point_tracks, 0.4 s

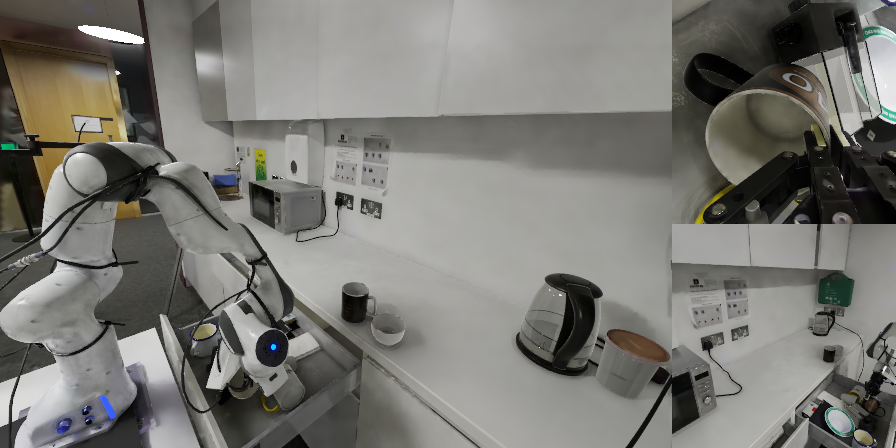R -263 421 818, -40 50 77, 6 -82 56, 10. Camera 571, 4 -95 -31
0: (255.4, 359.8, 0.725)
1: (247.2, 369.9, 0.809)
2: (249.6, 358.8, 0.826)

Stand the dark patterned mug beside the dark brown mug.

0: (252.6, 326.7, 0.717)
1: (245.0, 341.1, 0.799)
2: (246.8, 334.0, 0.812)
